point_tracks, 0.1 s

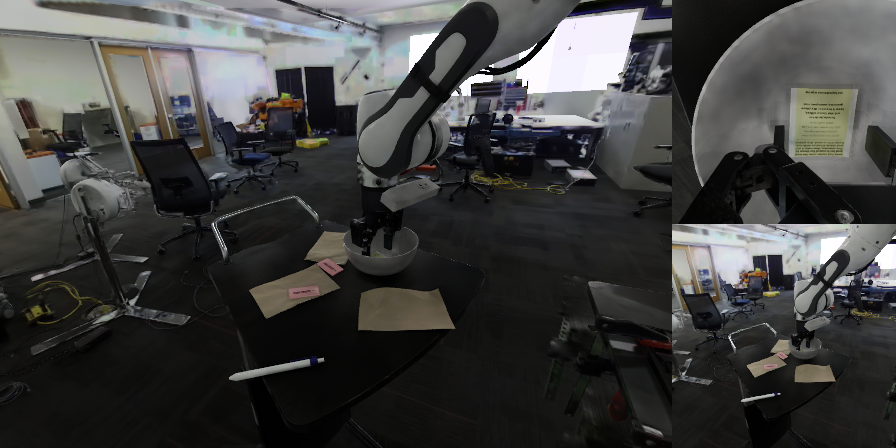R 97 65 735, 5 91 41, -78 29 -55, 67. Camera 401, -5 -91 -42
0: (377.6, 203.6, 0.685)
1: (390.3, 245.6, 0.759)
2: (363.7, 258.3, 0.711)

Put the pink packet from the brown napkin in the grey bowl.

0: (378.6, 195.2, 0.676)
1: (391.4, 238.5, 0.750)
2: (364.5, 250.8, 0.703)
